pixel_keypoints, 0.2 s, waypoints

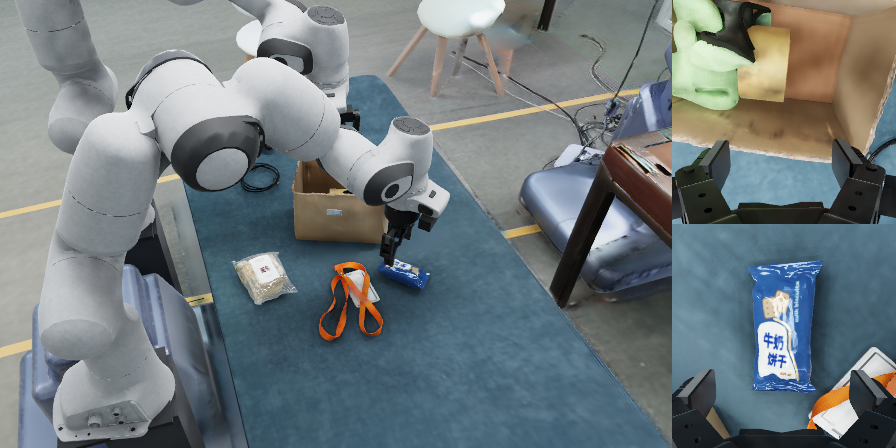R 137 55 1273, 0 71 70, -48 62 -62, 85. L -14 -181 1335, 2 65 76, -100 7 -4, 65. Camera 1020, 0 -71 -70

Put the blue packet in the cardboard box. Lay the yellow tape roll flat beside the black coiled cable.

R566478500571515500551560500 L496320499480384500516382498
